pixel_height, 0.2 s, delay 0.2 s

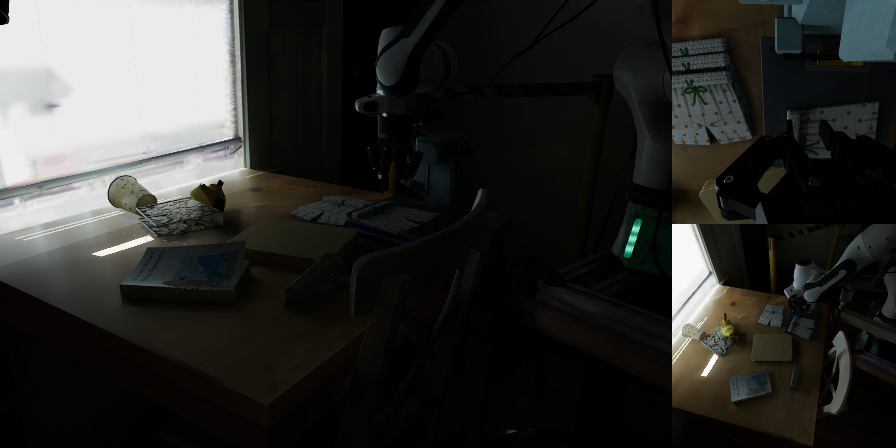R 128 349 1268, -1 100 1, 76 1 -65, 38. Camera 449, 0 33 95, 100 0 0

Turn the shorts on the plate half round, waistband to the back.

R374187112500501498500
